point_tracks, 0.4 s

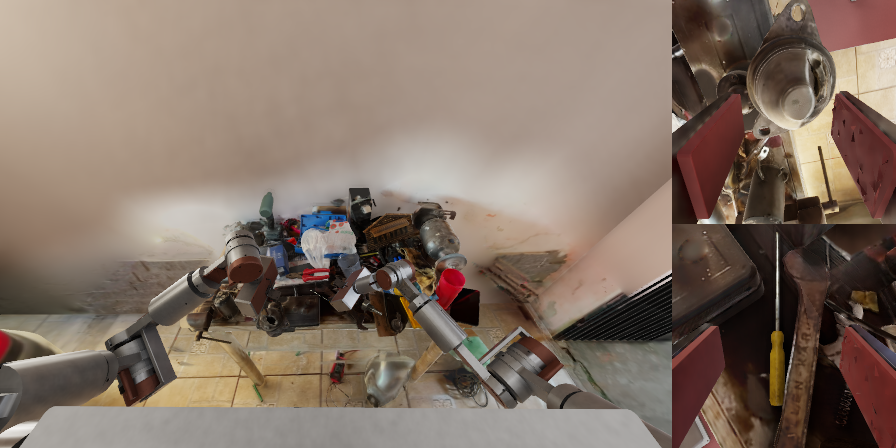R -1 269 880, -47 38 79, 55 -57 61, 54. L -219 260 732, 1 73 68, -20 67 -72, 41. Base. Camera 881, -1 -73 -68
0: (352.4, 288.8, 0.785)
1: (330.4, 301.2, 0.858)
2: (341.0, 286.7, 0.903)
10: (258.7, 284.5, 0.651)
11: (263.7, 314.3, 0.710)
12: (271.6, 296.6, 0.754)
base: (0.000, 0.000, 0.000)

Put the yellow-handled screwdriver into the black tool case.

0: (352.4, 289.2, 0.789)
1: (333.6, 297.6, 0.874)
2: (338.4, 290.9, 0.895)
10: (258.5, 285.1, 0.652)
11: (260.7, 321.1, 0.697)
12: (273.8, 291.7, 0.770)
